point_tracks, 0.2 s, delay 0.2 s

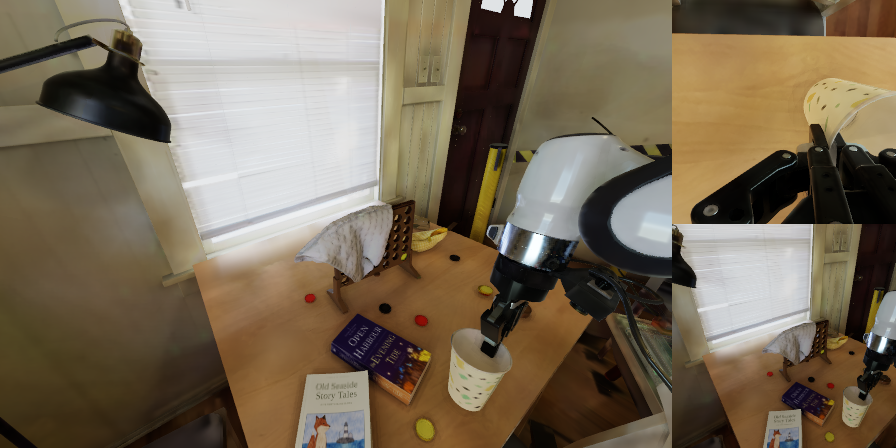R 265 211 437, -15 94 31, -79 8 -61, 7. Camera 532, -5 -88 -47
0: (516.4, 286.5, 0.400)
1: (494.1, 344.1, 0.445)
2: (487.4, 349.9, 0.429)

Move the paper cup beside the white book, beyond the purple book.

0: (520.8, 274.5, 0.378)
1: (498.8, 332.9, 0.430)
2: (490.9, 339.5, 0.414)
